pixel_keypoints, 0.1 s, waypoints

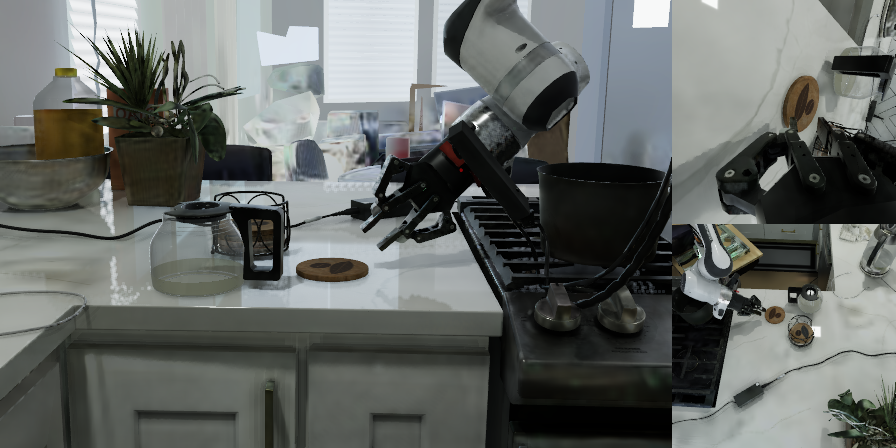R 56 13 1101, -74 67 6, -66 -71 -25, 27. Camera 295, 1 -98 -21

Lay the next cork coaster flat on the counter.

R575342523528454526503418525
